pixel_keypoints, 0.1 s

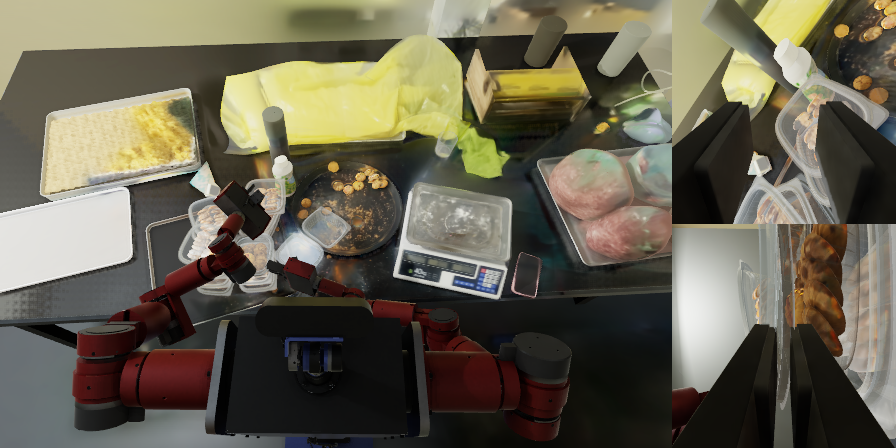R -199 131 1255, -93 -30 22, 5 50 87, 6. L -240 -89 1203, 13 -49 86, 64 70 30, 31. Camera 1313, 0 -47 -88

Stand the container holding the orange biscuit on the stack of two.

R471583503435563506437566499 L406483500424463499414448501
